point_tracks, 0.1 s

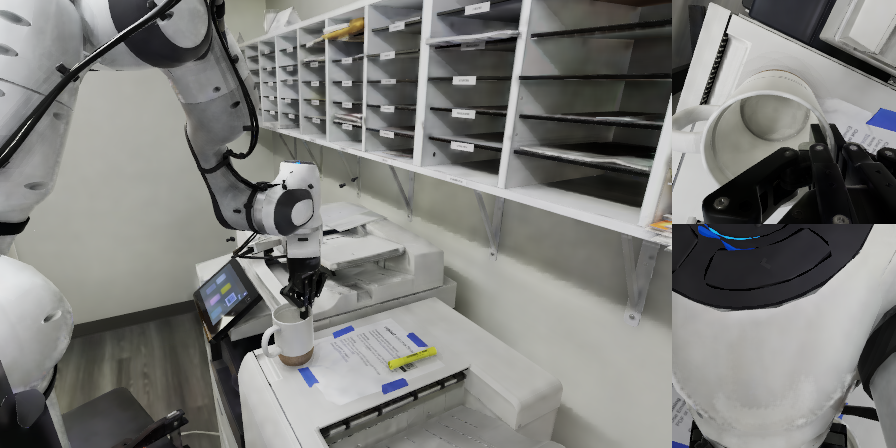R -68 202 920, 1 95 32, 64 -26 72, 8. Camera 586, -1 -95 -33
0: (304.0, 264.7, 0.881)
1: (301.7, 315.6, 0.910)
2: (310.1, 310.5, 0.930)

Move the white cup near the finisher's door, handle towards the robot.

0: (304.2, 264.6, 0.881)
1: (302.4, 315.1, 0.911)
2: (309.8, 310.7, 0.928)
